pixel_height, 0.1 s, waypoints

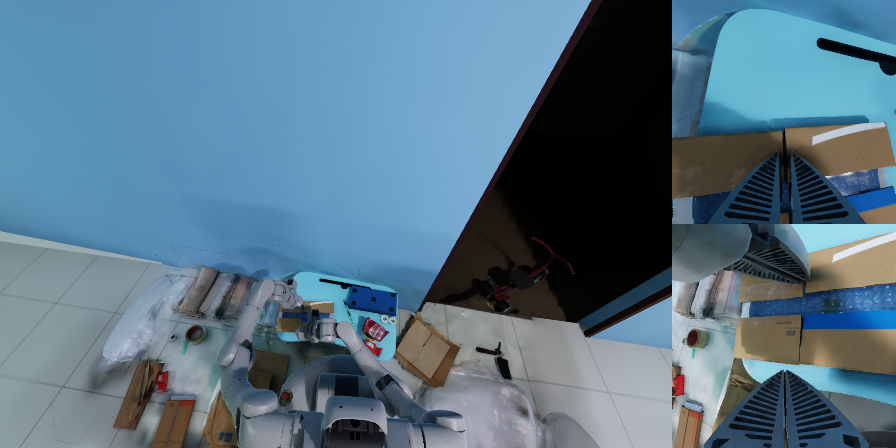R -160 1356 488, -44 86 26, 90 43 9, 0. L -158 1371 633, 24 94 23, 97 -22 -9, 10. Camera 1408, 1 75 66, 100 -2 0

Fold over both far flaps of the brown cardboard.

R299333054500500500500 L303299052501500500501
